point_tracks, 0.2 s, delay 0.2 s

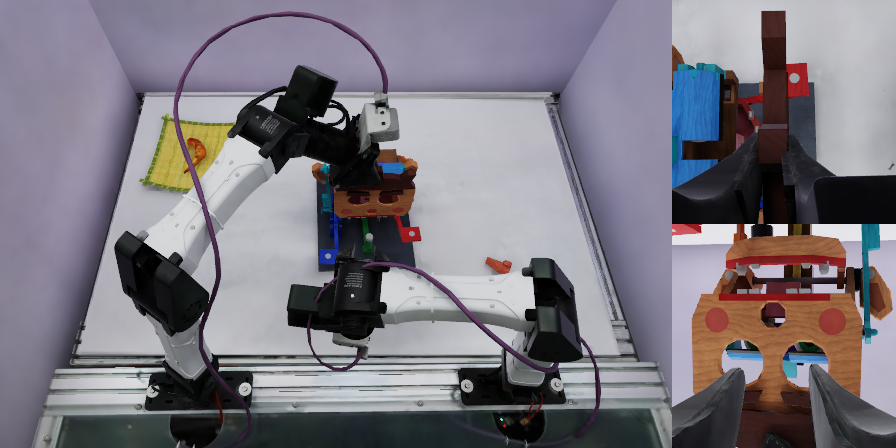R 51 53 827, 11 -26 96, -99 -11 8, 34. L 69 -83 802, 86 22 46, 4 87 -49, 12. Camera 954, 1 -49 -87
0: (360.7, 279.1, 0.712)
1: (379.9, 255.4, 0.824)
2: (349.7, 251.8, 0.829)
10: (314.5, 156.1, 0.747)
11: (376.5, 183.7, 0.794)
12: (375.0, 168.5, 0.810)

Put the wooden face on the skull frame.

0: (360.7, 279.1, 0.712)
1: (380.1, 255.4, 0.824)
2: (349.6, 251.8, 0.829)
10: (314.1, 151.6, 0.752)
11: (375.1, 177.0, 0.803)
12: (374.2, 167.5, 0.812)
